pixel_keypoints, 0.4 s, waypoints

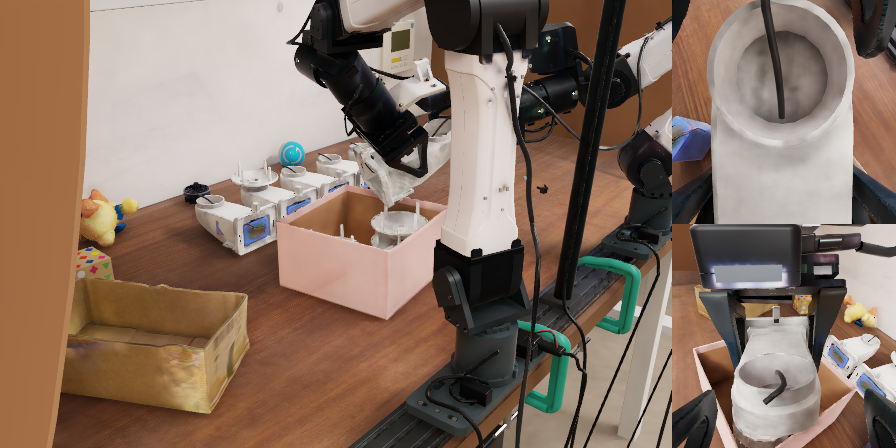R 164 -137 981, -93 31 -20, -34 -53 78, 81. L 103 -92 971, 52 56 64, 38 52 -76, 63. Camera 480, -1 -92 -40

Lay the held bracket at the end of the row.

R702316517649381522614339525 L514287476567383495551367463
